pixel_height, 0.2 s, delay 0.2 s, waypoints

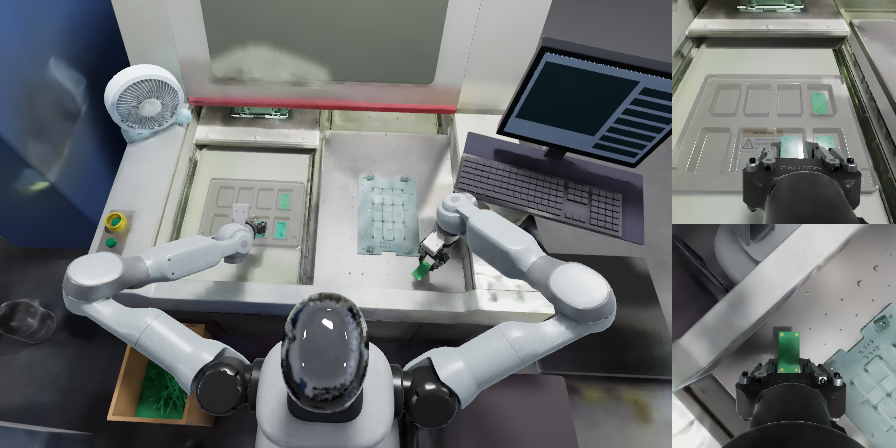R 287 1191 492, -8 99 -7, -70 0 72, 33. L -255 1233 668, 4 79 62, 100 -1 -5, 38. Camera 1301, 1 88 47, 100 -1 0

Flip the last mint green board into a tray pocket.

R410263138488510516467 L265216097502503491499
